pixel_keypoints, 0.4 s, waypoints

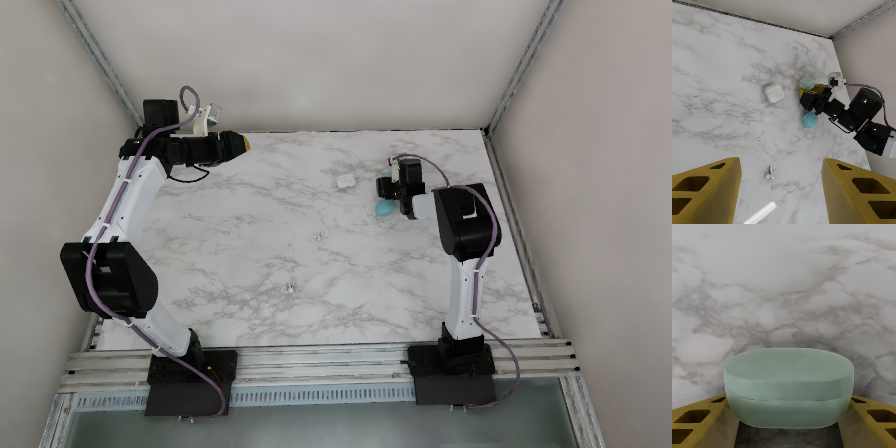R 173 -135 1144, -16 -37 92, 98 -17 10, 56. L -221 -176 863, 69 -17 70, 70 -10 -71, 45. Camera 938, 1 -50 -87

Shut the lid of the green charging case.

R568450512550433512562431508 L357391500415382497399393503
